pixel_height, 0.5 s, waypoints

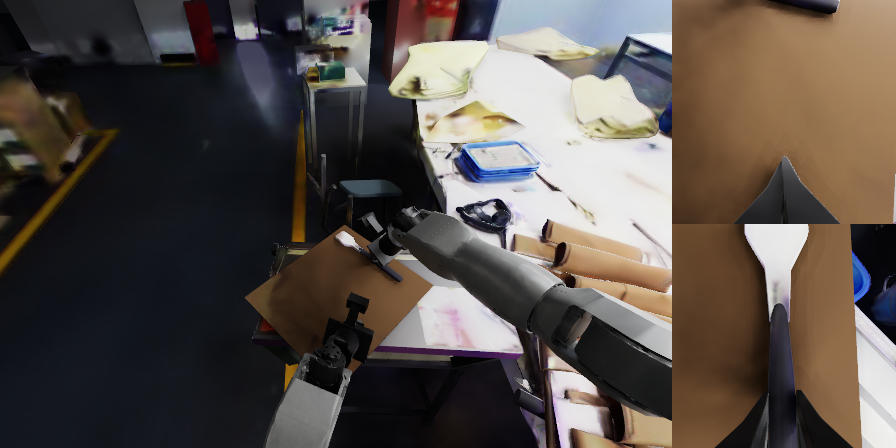R 111 718 607, -28 91 30, 74 1 67, 17. L 53 728 408, 35 57 75, 91 0 -42, 0. Base. Camera 742, 0 69 72, 100 0 0

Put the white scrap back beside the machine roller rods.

R375260013500500499515 L358329002497500501500
